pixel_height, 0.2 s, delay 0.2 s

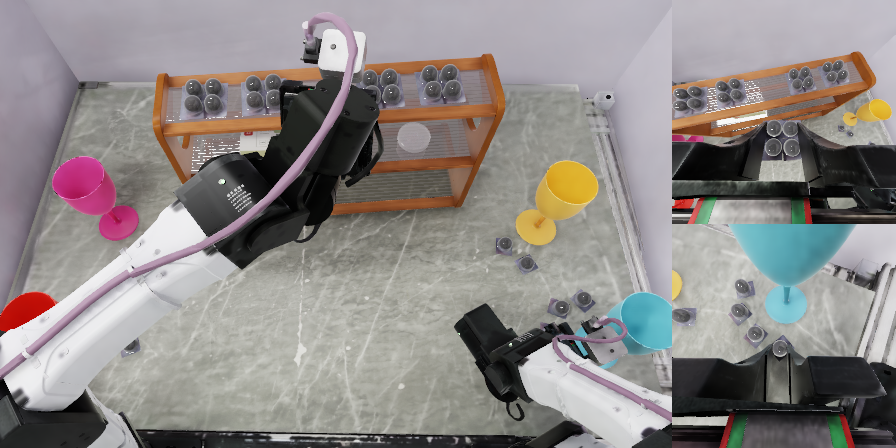R 357 827 165, 79 51 33, 39 -1 -92, 23. L -4 497 378, 16 39 91, 99 -2 -16, 50. Camera 852, -1 90 44, 100 1 0

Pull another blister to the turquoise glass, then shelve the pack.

R563357029503501494494 L319114369507475503495
